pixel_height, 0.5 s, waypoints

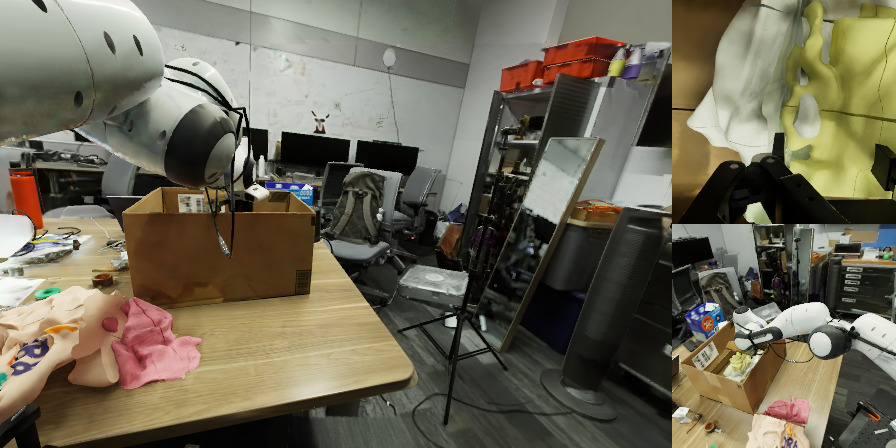R -282 336 875, -1 98 19, -43 -17 89, 58. Camera 450, 2 27 96, 100 -9 0

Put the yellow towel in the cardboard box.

R243241118500500500501
